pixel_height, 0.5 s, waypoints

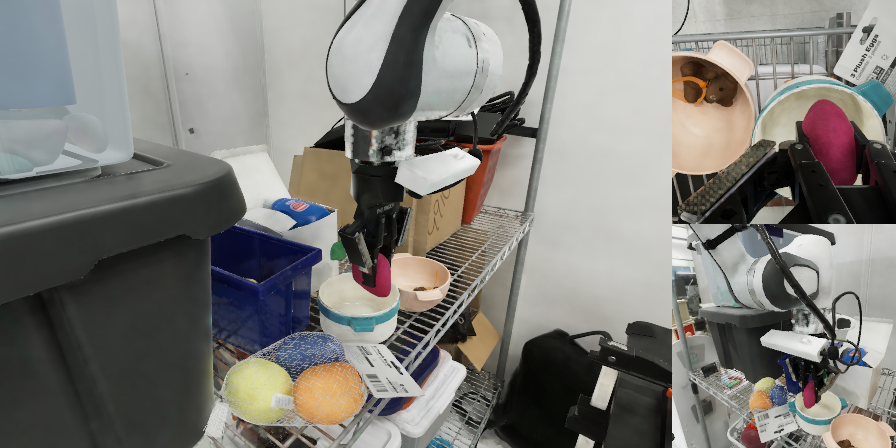R 55 261 476, 0 100 -1, -66 0 -76, 31. Camera 362, 0 36 93, 100 1 0

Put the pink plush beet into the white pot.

R373302052501500501469
